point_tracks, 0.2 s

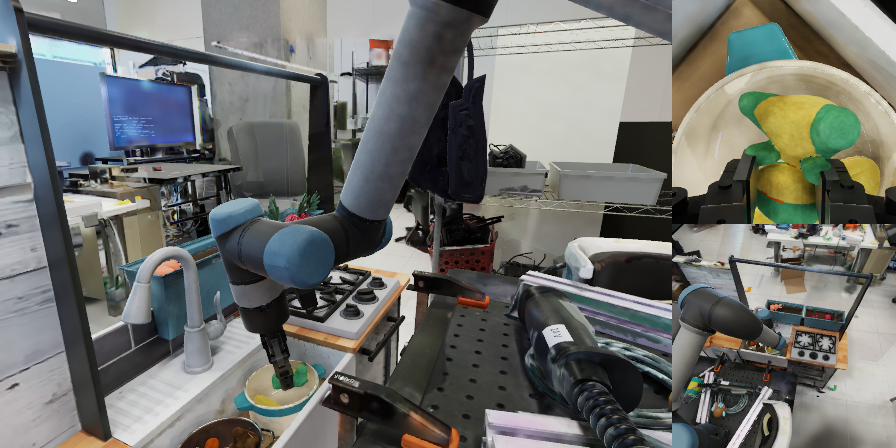R -87 250 655, 19 92 35, 31 28 -91, 25. Camera 502, 0 -97 -25
0: (265.9, 313.3, 0.613)
1: (281.8, 364.5, 0.675)
2: (286.9, 381.5, 0.634)

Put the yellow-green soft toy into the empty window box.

0: (262.4, 293.4, 0.602)
1: (280.0, 351.5, 0.654)
2: (282.2, 358.7, 0.636)
